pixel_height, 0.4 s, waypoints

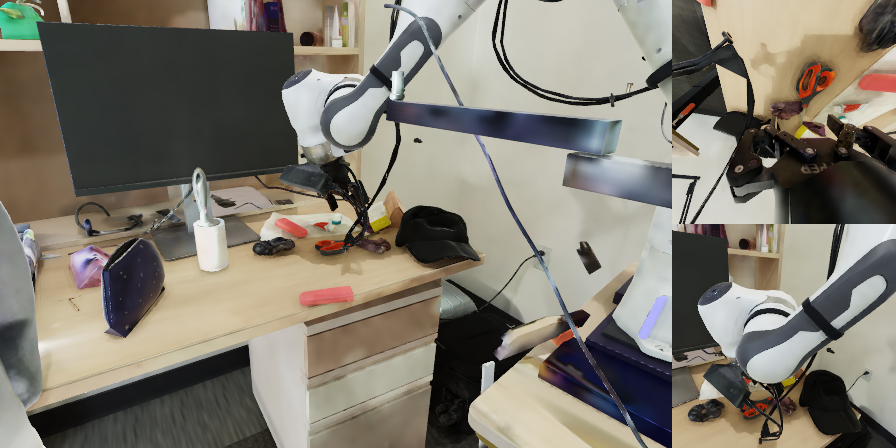R 31 343 938, 31 91 27, -70 3 71, 87. Camera 446, 0 37 93, 100 0 0

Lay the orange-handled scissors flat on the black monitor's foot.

R334224073506514495500
